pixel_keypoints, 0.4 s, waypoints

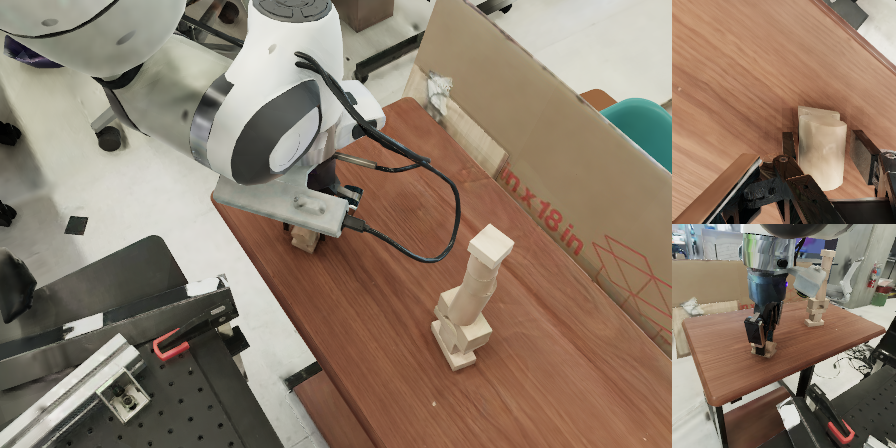R -37 2 859, 0 57 82, -95 -27 18, 45. Camera 733, 0 -57 -82

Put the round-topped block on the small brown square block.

R467392476479489483463482474
